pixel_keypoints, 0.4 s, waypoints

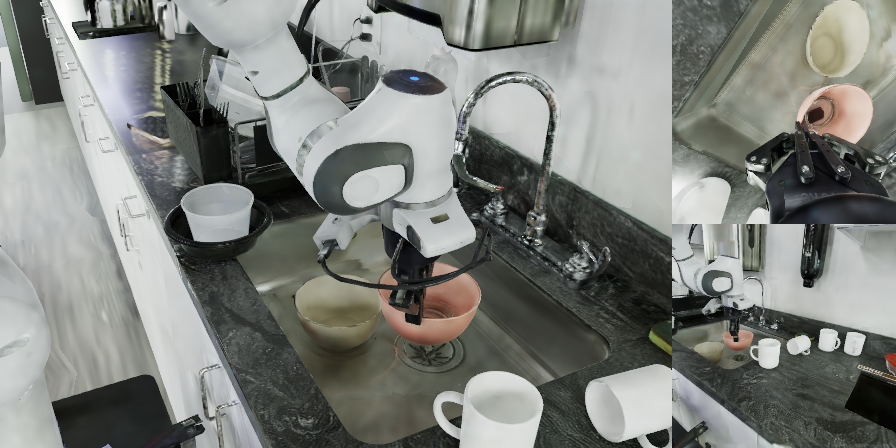R 106 122 901, 7 79 60, 39 -58 71, 3. Camera 727, 0 -87 -50

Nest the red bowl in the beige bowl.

R509488579512589578512576574
